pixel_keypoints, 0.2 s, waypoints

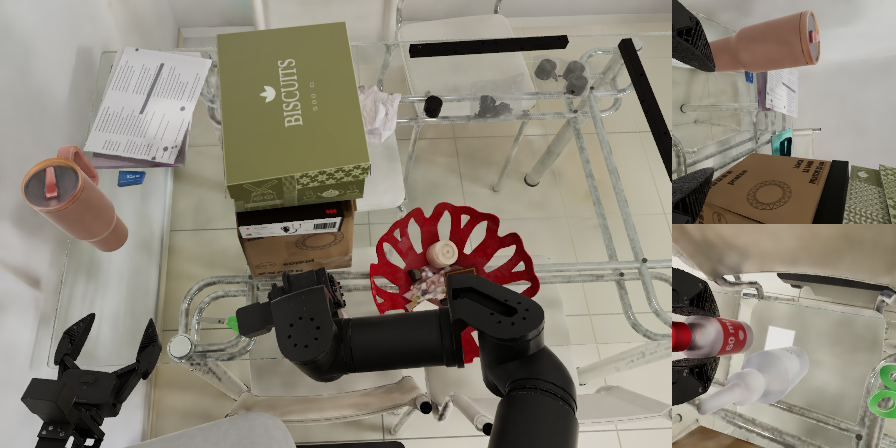R 5 191 1010, 20 35 92, -25 -88 39, 33. L -349 146 863, 9 -75 65, 100 8 -4, 92. Camera 1053, 0 -40 -92

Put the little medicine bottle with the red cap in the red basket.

R493623482506656489501628482
